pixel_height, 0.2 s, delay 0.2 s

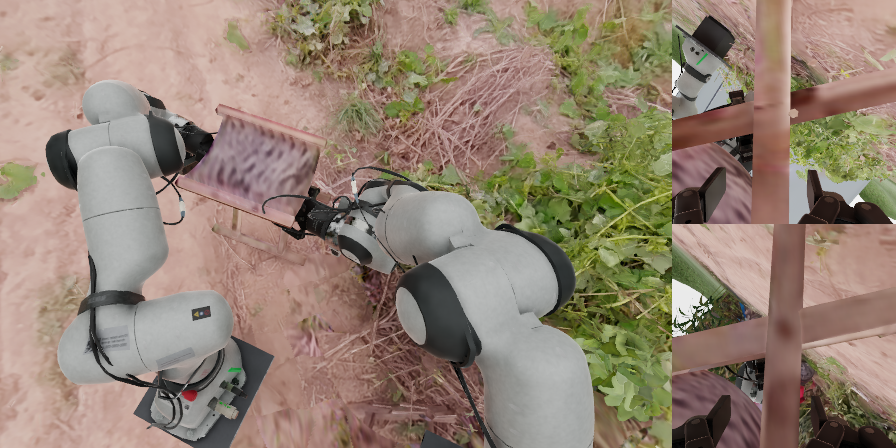R -147 900 519, -82 16 55, -32 67 -67, 70. L -263 909 636, 88 11 -46, 32 57 75, 70. Camera 1114, 0 90 45, 100 0 0

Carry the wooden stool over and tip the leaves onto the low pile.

R304214216498500498499 L218160195500481502500
